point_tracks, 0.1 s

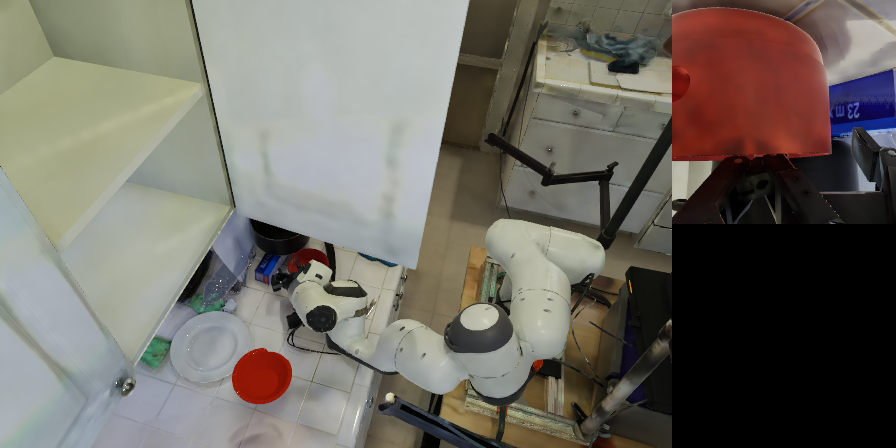R -137 133 1437, -31 -25 92, -93 27 -24, 47. Camera 1214, 0 -67 -74
0: (299.0, 284.3, 1.326)
1: (300.2, 266.0, 1.444)
2: (278.4, 272.7, 1.429)

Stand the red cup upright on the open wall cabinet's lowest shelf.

0: (299.0, 284.3, 1.325)
1: (294.0, 268.2, 1.439)
2: (285.4, 270.8, 1.433)
